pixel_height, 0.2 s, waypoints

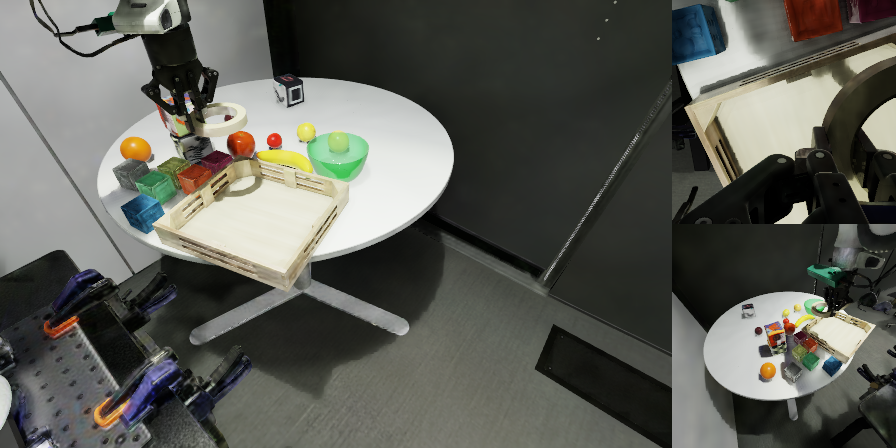R -270 288 595, -1 100 2, 71 -1 71, 20. Camera 490, -1 68 73, 100 1 0

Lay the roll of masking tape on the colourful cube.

R179112212498502498480
